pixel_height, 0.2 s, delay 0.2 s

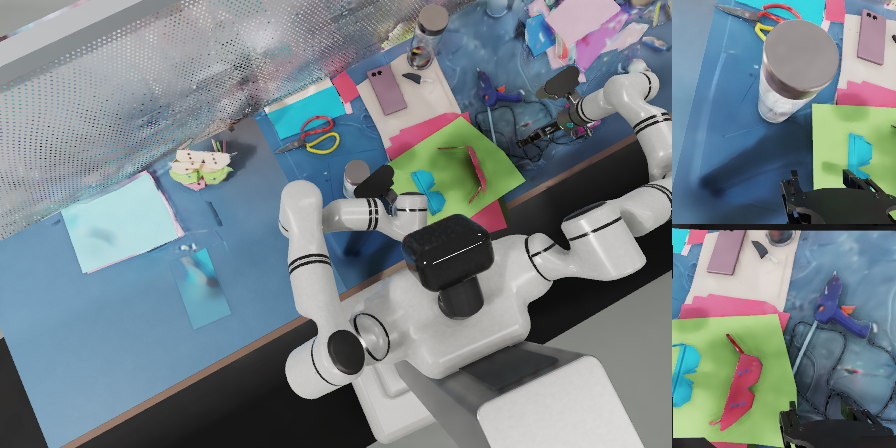R 514 1132 428, -19 98 7, 82 12 56, 60. L 155 1134 242, 4 97 24, 81 -17 56, 60. Camera 1246, 0 99 17, 100 0 0

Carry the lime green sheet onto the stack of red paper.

R531138113500499500505 L396206113500500500505
